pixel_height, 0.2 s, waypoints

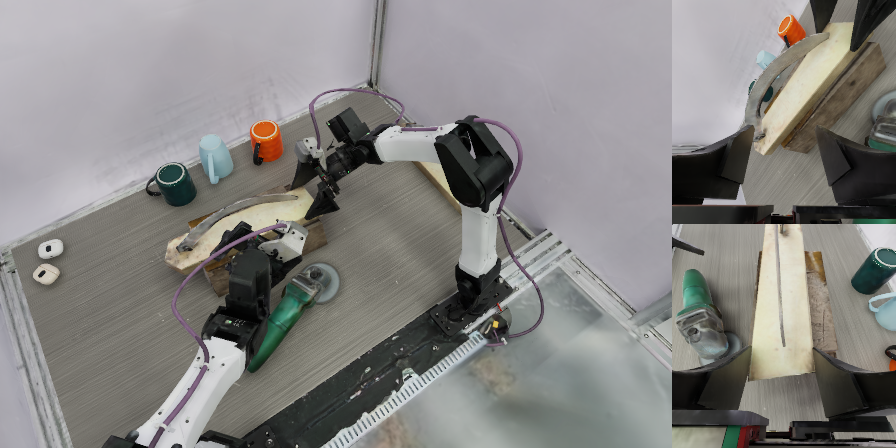R -79 831 609, -84 35 -42, -45 -1 89, 84. L -173 758 444, -7 30 95, 74 66 -15, 83. Camera 969, 0 84 55, 100 0 0

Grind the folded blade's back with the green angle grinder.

R300189177501499501504 L273284181436531456505
